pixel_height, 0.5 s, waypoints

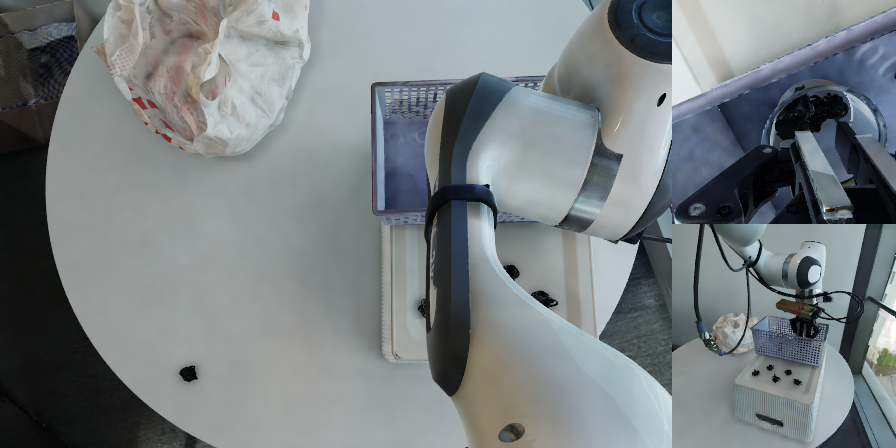R 193 714 211, 0 100 0, -91 0 40, 26. Camera 933, -7 98 19, 100 7 0

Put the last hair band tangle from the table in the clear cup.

R489163296499500500502
